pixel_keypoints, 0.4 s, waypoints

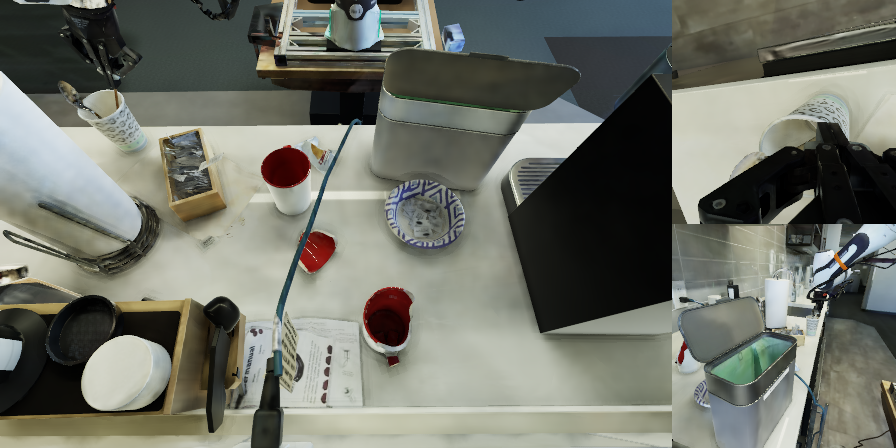R -439 -284 612, -33 41 85, 92 33 20, 4. Camera 557, 0 -46 -89

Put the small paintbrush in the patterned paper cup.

R259196496274282498284287496
